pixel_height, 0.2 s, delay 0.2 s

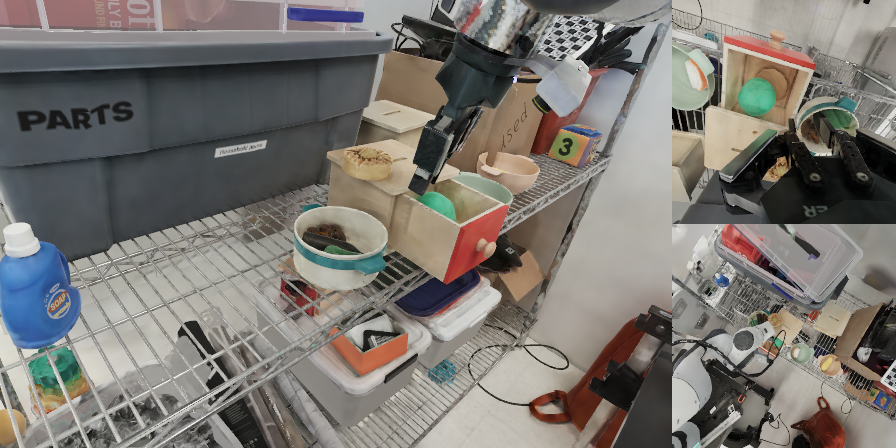R 133 212 481, -18 97 13, -52 2 -86, 37. Camera 353, 5 51 86, 100 -10 0

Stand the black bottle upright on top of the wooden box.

R384185135513473504500
